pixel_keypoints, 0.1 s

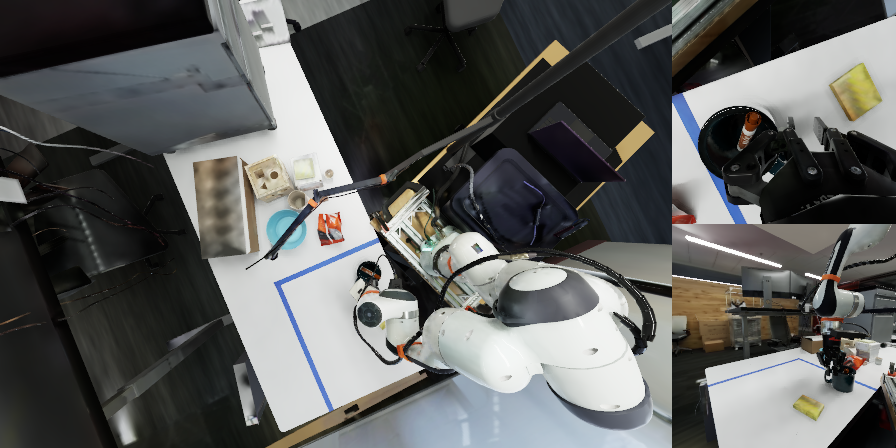R 169 288 975, 22 10 97, 4 99 -12, 33. Camera 1081, 0 -4 -100

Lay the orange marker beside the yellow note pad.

R530594486536582483534597485
